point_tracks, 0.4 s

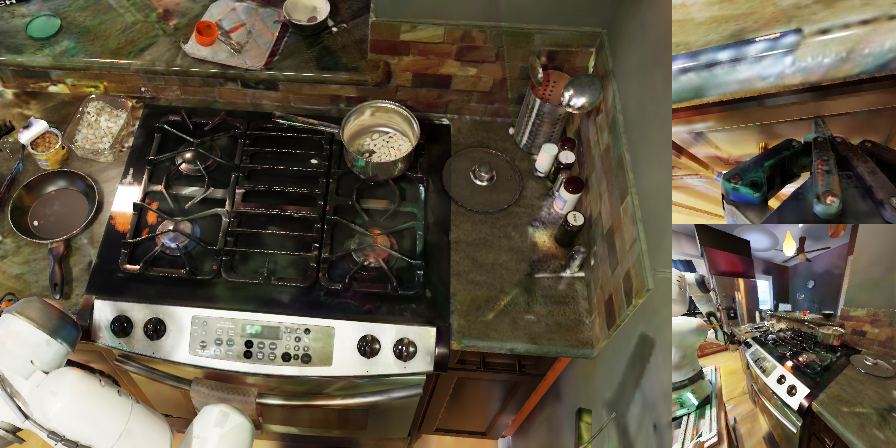R -661 235 1559, -3 -44 90, 97 20 13, 0. Camera 1551, -1 -53 -85
0: (28.2, 358.7, 1.451)
1: (43.2, 325.6, 1.558)
2: (52.2, 327.1, 1.560)

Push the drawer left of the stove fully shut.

0: (23.4, 366.1, 1.423)
1: (31.4, 329.9, 1.526)
2: (55.3, 334.0, 1.533)
